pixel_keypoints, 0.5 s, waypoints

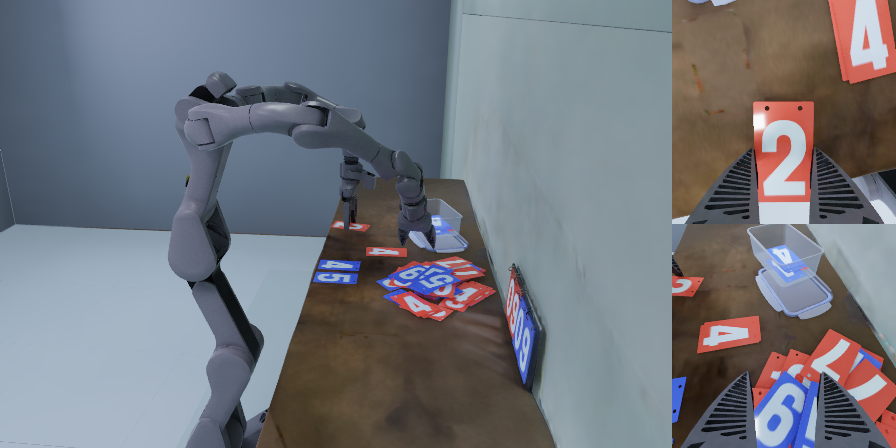R 270 64 1940, 18 58 80, 96 8 -28, 90. L 54 -4 2279, -2 94 33, -33 31 -89, 73. Camera 830, 0 -94 -34

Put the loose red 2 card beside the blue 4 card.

R589507518585533522615545499 L509475444506528446510516444
